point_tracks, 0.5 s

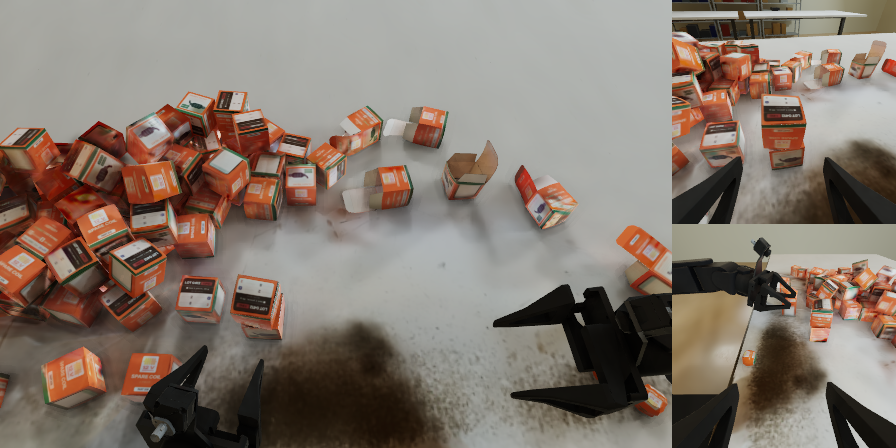R 176 131 412, -97 16 17, -5 -85 53, 66. L -116 154 457, 21 -65 73, 98 20 -9, 63. Camera 579, 4 -53 -84
0: (648.3, 343.3, 0.391)
1: (527.0, 403.7, 0.389)
2: (503.3, 314.9, 0.435)
10: (177.3, 486.3, 0.370)
11: (266.3, 373.3, 0.453)
12: (194.4, 355.8, 0.461)

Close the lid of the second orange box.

done
